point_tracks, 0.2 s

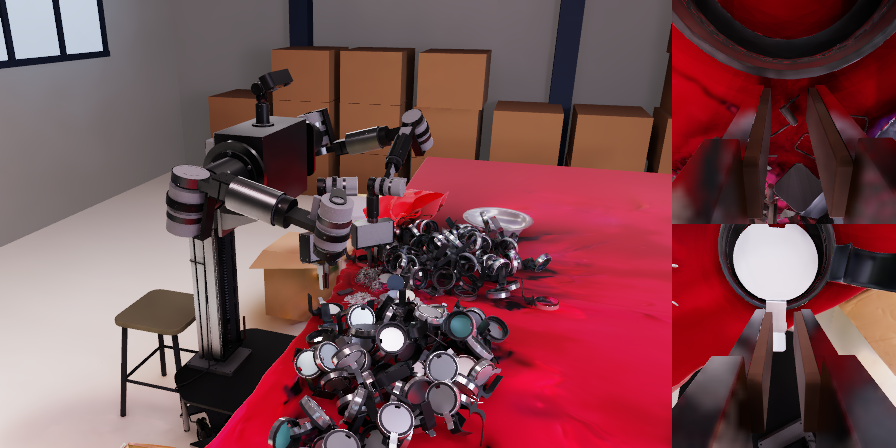R -35 181 1762, 3 98 18, -75 14 -65, 9. L 128 146 2059, 2 94 34, 93 -14 33, 14. Camera 856, 0 -94 -34
0: (322.9, 245.3, 1.740)
1: (327.9, 283.6, 1.771)
2: (320.6, 285.6, 1.753)
10: (372.7, 233.8, 2.019)
11: (377.3, 265.2, 2.065)
12: (368.2, 266.8, 2.054)

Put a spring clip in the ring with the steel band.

0: (322.9, 245.4, 1.740)
1: (328.0, 283.7, 1.771)
2: (320.6, 285.7, 1.753)
10: (372.7, 233.8, 2.019)
11: (376.4, 265.4, 2.064)
12: (369.1, 266.7, 2.055)
